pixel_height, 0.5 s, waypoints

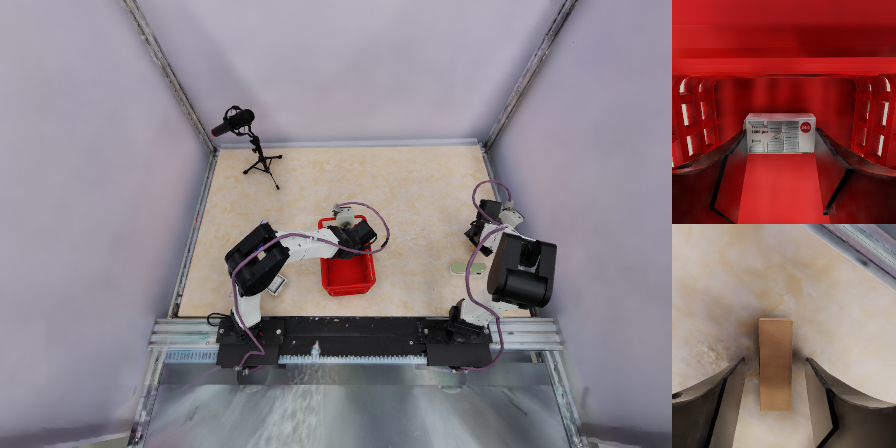R 471 952 447, 54 78 32, 52 -1 -85, 50. L -5 945 431, -6 81 59, 100 1 8, 54. Camera 973, -3 87 49, 100 3 0

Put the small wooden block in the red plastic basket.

R482242024501500500450 L344248026501500499497
